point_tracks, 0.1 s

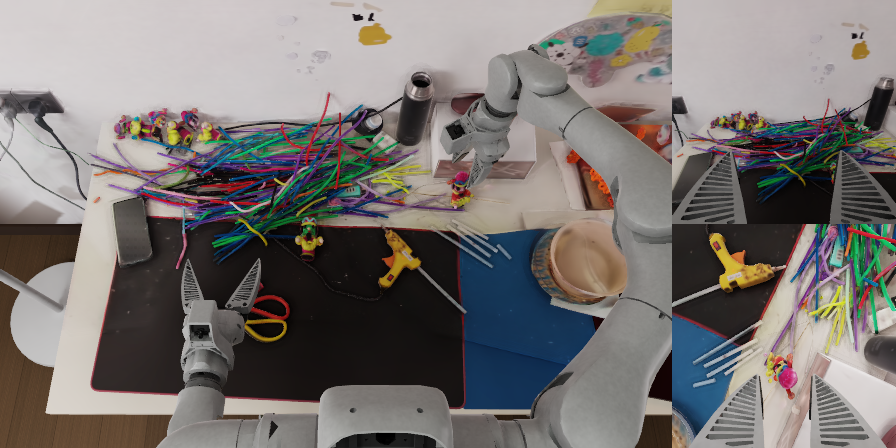R 281 -115 1268, -6 41 91, -38 -85 36, 59. L -212 79 1098, 0 -72 70, 100 -1 0, 119. Camera 1256, -1 -39 -92
0: (480.4, 141.3, 1.159)
1: (473.4, 186.2, 1.254)
2: (456.7, 156.5, 1.282)
10: (214.9, 318.6, 1.015)
11: (260.8, 265.5, 1.098)
12: (186.9, 266.0, 1.099)

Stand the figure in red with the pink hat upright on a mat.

0: (477.7, 147.4, 1.184)
1: (471.5, 191.4, 1.278)
2: (454.4, 161.9, 1.307)
10: (214.9, 318.6, 1.015)
11: (260.7, 265.5, 1.098)
12: (187.0, 266.0, 1.099)
